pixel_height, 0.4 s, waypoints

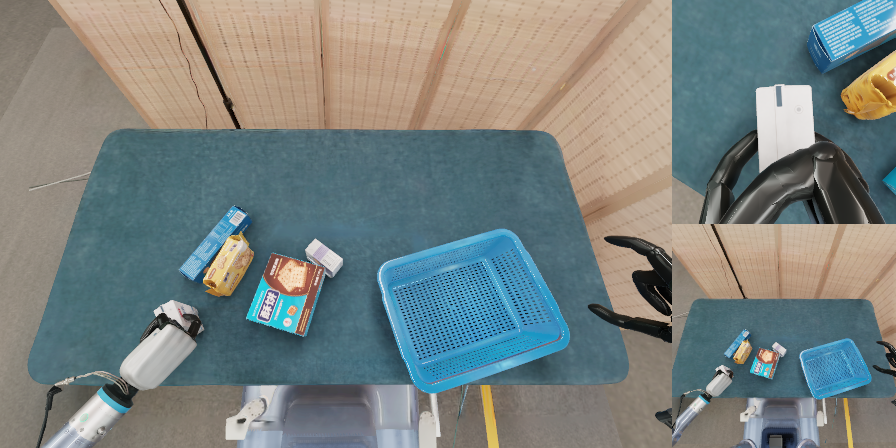R 378 398 85, -65 60 46, -14 -69 71, 100, tips -26 71 136, -32 156 134, -34 78 85, -46 79 69, -62 78 62. L -339 642 39, -26 87 43, 86 0 51, 39, tips 21 94 116, 39 128 134, 37 79 83, 48 81 66, 63 82 57. Camera 733, 1 92 38, 100 -1 0

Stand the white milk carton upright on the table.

R605277334 L173322092501500499461t500500500i500500500m500500500
